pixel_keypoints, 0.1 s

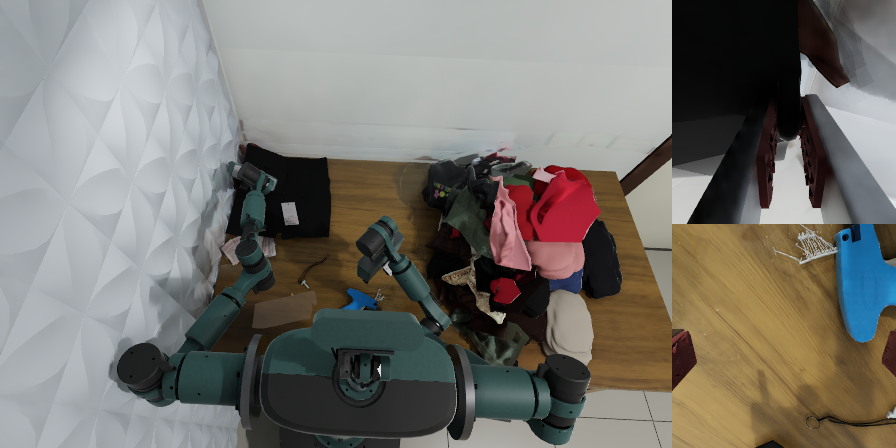R 123 139 1199, -1 49 87, -68 64 -36, 85. L -329 -191 1404, -44 -28 85, -81 -28 -52, 9. Camera 1233, 2 -49 -87

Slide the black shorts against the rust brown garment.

R544543500552549501528587499 L418429501406419503410423499
